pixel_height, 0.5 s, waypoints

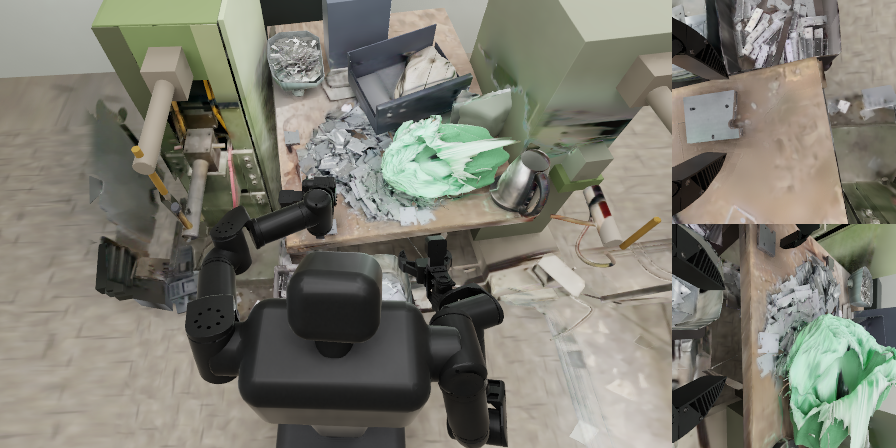R 222 1087 548, -10 57 82, 99 0 12, 94. L -70 1206 695, 0 100 0, 6 0 100, 84. Camera 1219, -2 86 51, 100 2 0

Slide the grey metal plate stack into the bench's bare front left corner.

L326227015501579500504
